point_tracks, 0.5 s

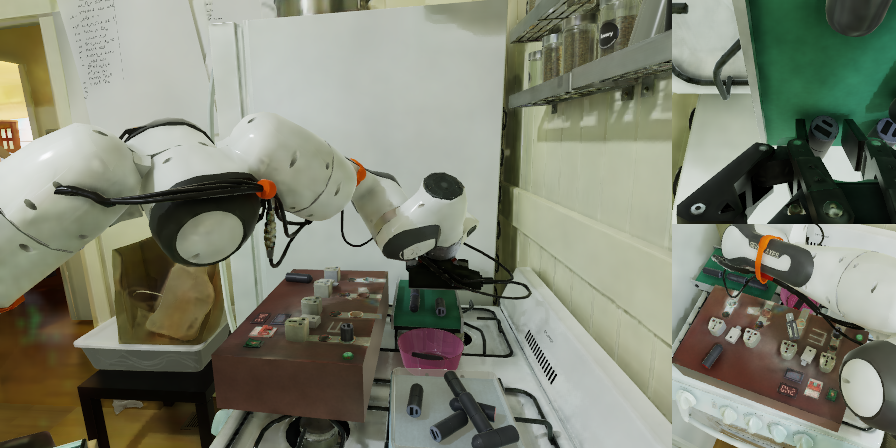R 236 140 957, 16 60 79, -98 0 20, 30. Camera 420, -4 -98 -20
0: (437.4, 255.9, 0.863)
1: (446.2, 283.3, 0.952)
2: (424.5, 282.6, 0.962)

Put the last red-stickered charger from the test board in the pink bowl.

0: (411.4, 218.0, 0.849)
1: (425.0, 252.9, 0.932)
2: (398.0, 258.2, 0.931)
